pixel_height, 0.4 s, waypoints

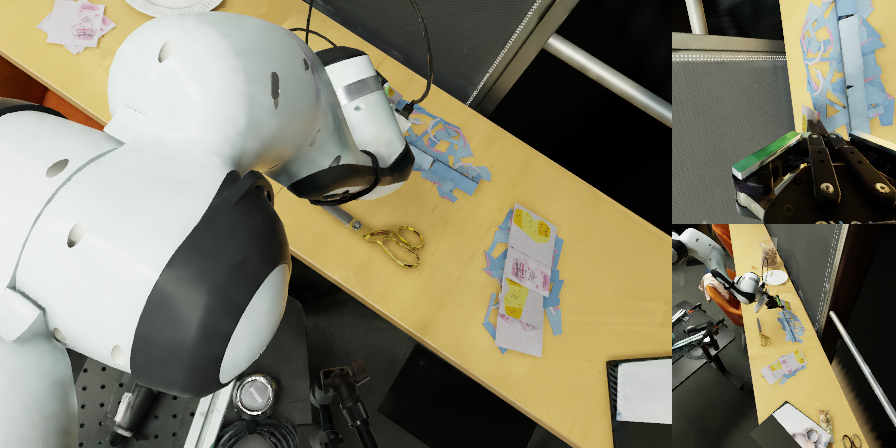R 186 742 505, 59 58 57, -41 82 -40, 3. Camera 852, 14 93 35, 99 -15 0

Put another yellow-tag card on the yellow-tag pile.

R286096098504494491497
